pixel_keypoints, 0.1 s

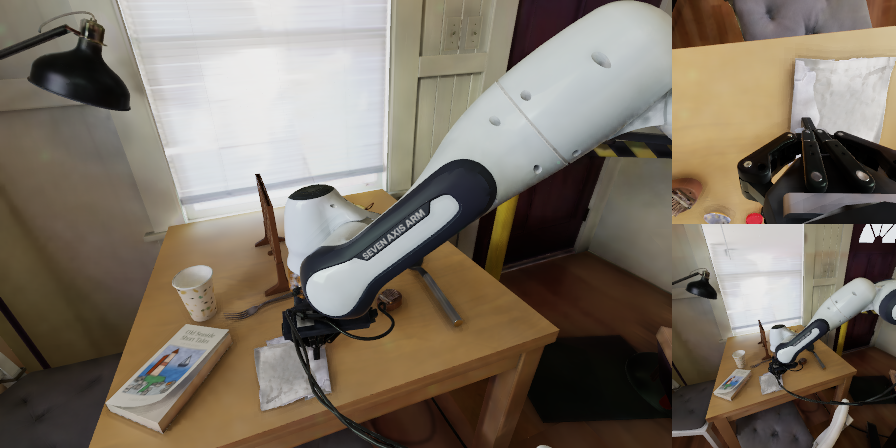R -39 255 625, 0 89 46, -98 9 -18, 0. Camera 536, -6 -88 -47

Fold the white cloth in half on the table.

R471610479486678486459685475
